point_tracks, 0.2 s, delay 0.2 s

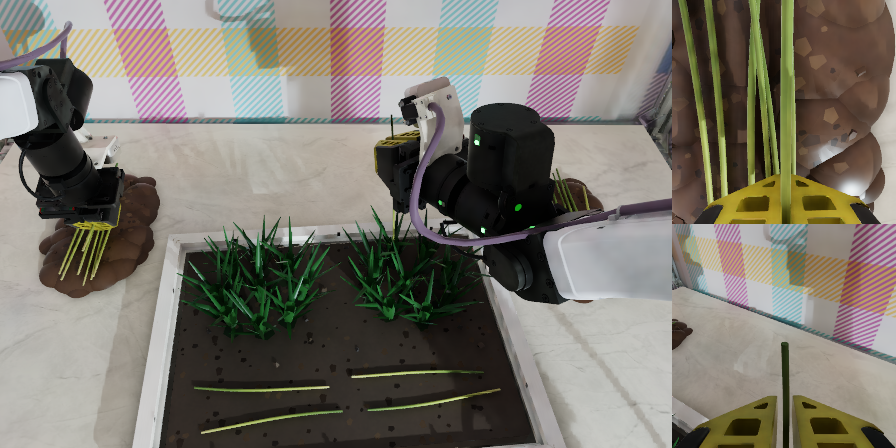R 61 -89 631, -53 -46 71, 84 -39 37, 5. L -325 -3 752, -1 53 85, 100 -4 4, 1. Camera 585, 0 -68 -73
0: (459.8, 190.8, 0.546)
1: (379.8, 151.3, 0.626)
2: (397.1, 144.0, 0.636)
10: (66.8, 169.3, 0.650)
11: (110.3, 221.8, 0.752)
12: (94.7, 222.5, 0.751)

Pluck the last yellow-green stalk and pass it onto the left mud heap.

0: (459.8, 190.8, 0.546)
1: (381.4, 150.6, 0.627)
2: (395.5, 144.6, 0.635)
10: (67.4, 170.5, 0.650)
11: (118.1, 222.5, 0.753)
12: (89.3, 223.8, 0.751)
